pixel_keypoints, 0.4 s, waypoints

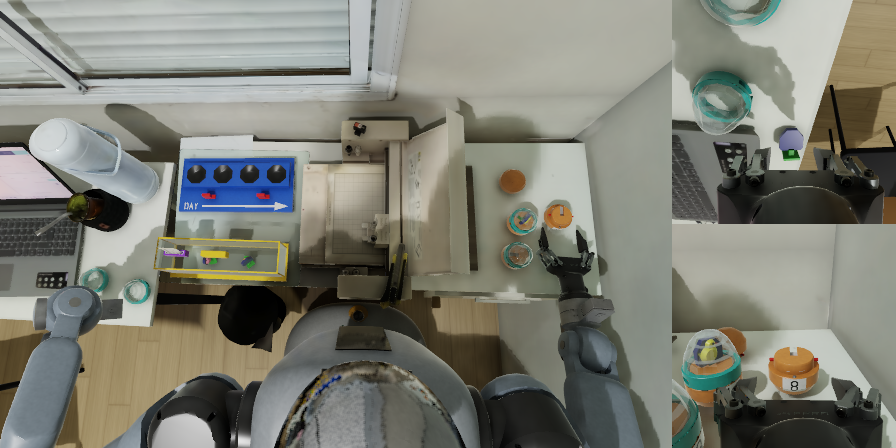R 563 17 963, 9 -86 50, 100 8 -6, 82. L -670 220 955, -60 18 78, 6 98 -18, 48. Camera 1002, -5 -22 -97

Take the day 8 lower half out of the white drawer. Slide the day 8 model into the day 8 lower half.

R730561513701495512740499512 L234642500233657507234611502
